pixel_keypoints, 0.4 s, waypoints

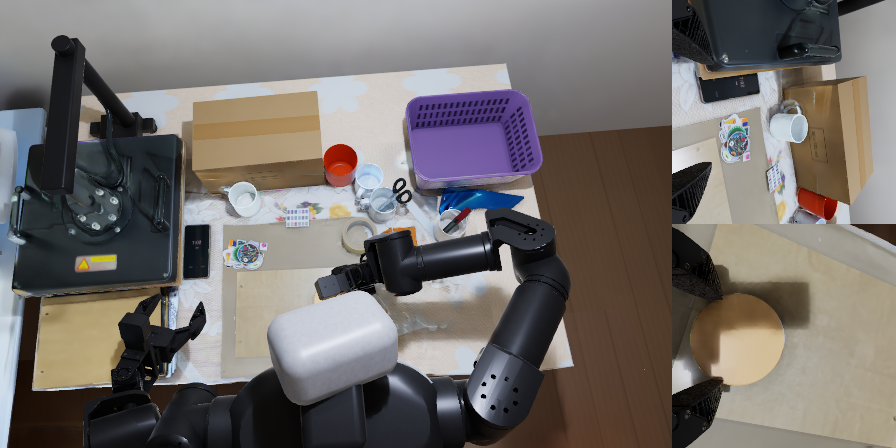R 8 197 1262, -34 38 86, -33 -90 27, 76. L -355 167 1082, 15 -58 80, 98 16 -7, 92. Camera 1296, -1 -29 -96

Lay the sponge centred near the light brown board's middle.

R491600491482644489468599487
